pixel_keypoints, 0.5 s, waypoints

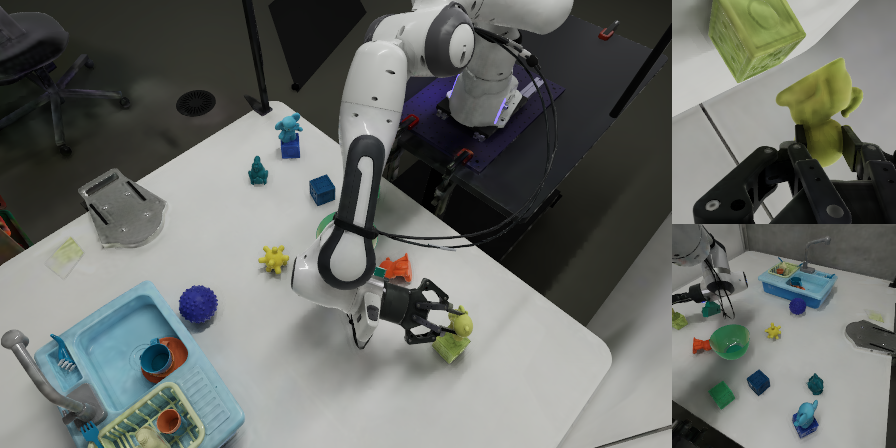R 242 199 896, 95 30 10, 30 -95 1, 35. Camera 989, 0 -56 -83

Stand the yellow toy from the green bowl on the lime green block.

R561624499615658491619644491
